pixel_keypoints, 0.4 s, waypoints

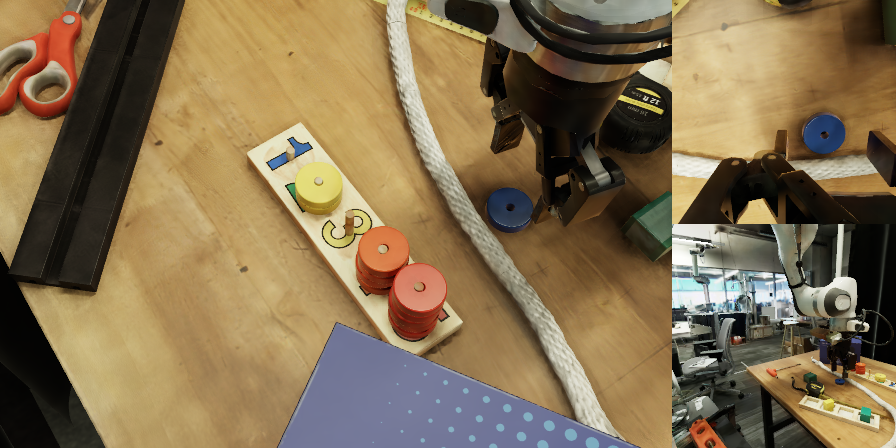R 143 -36 615, 2 46 89, 37 82 -44, 58. Camera 571, 0 -47 -88

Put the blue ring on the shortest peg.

R717292497656375499704506497
